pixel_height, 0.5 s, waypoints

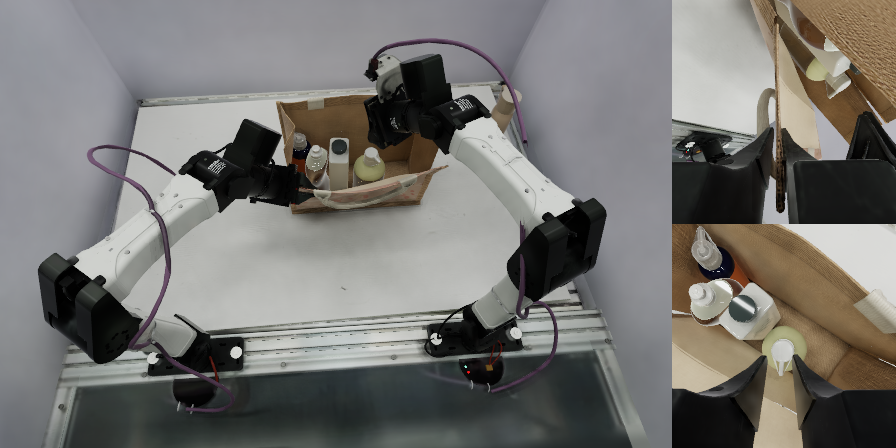R 83 624 545, -50 63 59, 78 3 63, 27. L -60 657 419, 39 82 42, 17 -52 84, 6. Camera 866, 0 89 46, 100 1 0

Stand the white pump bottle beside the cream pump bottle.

R374149191507494503520 L308191209500500500494
